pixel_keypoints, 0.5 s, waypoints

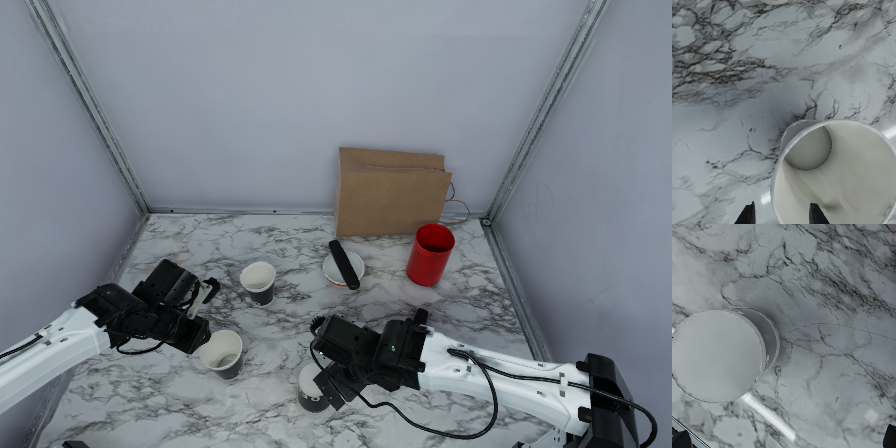R 16 284 691, -26 41 88, 73 -51 45, 94. L -285 234 743, 19 44 88, 90 27 -33, 28. Camera 853, 2 -68 -73

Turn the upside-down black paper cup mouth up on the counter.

R509721495474773478511702494 L330646493376668494355655496
